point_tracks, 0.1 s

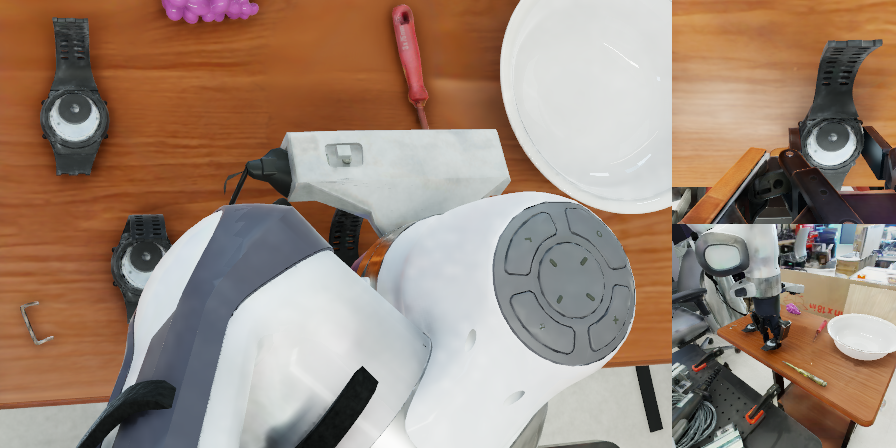R 9 62 719, -25 11 96, 96 -6 26, 49. Camera 719, 27 -12 -96
0: (397.9, 300.7, 0.604)
1: (303.3, 310.2, 0.711)
2: (391.5, 303.0, 0.728)

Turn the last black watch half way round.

0: (393.5, 299.3, 0.607)
1: (322.9, 307.7, 0.717)
2: (359.4, 305.9, 0.725)
